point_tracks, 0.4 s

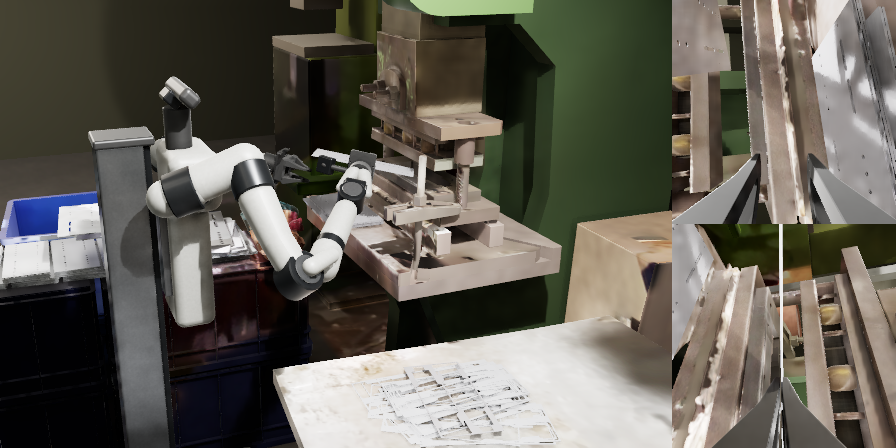R 71 -150 2011, 12 -23 97, 19 -95 -25, 1. L -84 -141 2225, 92 30 -24, -20 91 37, 29. Camera 915, 0 -94 -34
0: (359.0, 174.4, 1.895)
1: (362.3, 170.4, 2.014)
2: (363.9, 162.5, 2.008)
10: (269.1, 163.2, 2.254)
11: (305.1, 183.0, 2.234)
12: (308.4, 167.1, 2.216)

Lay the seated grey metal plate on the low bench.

0: (363.8, 176.2, 1.842)
1: (358.4, 170.0, 1.960)
2: (360.2, 162.4, 1.955)
10: (269.1, 163.2, 2.253)
11: (305.1, 183.0, 2.234)
12: (308.3, 167.0, 2.216)
